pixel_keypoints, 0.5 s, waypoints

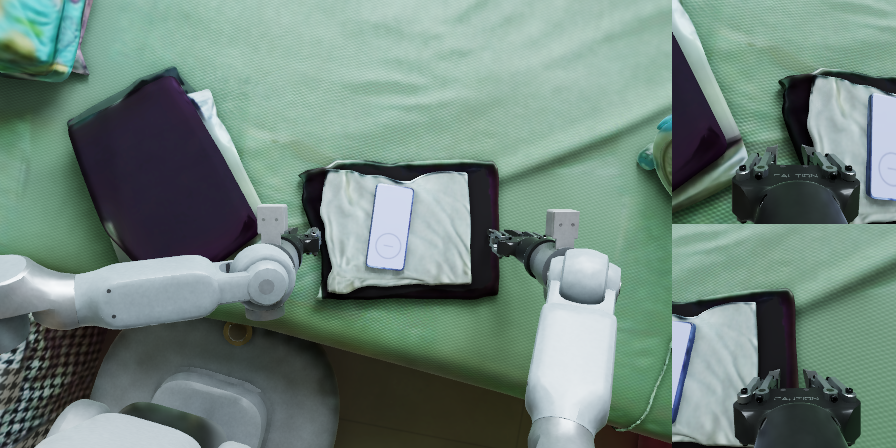R 307 16 1188, -16 -23 96, 99 2 17, 34. L -58 12 1182, 17 -22 96, 99 -1 -17, 35. Camera 1208, 0 -4 -100

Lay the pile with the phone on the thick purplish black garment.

R689538503646513502675514503 L455535505483511505458511504
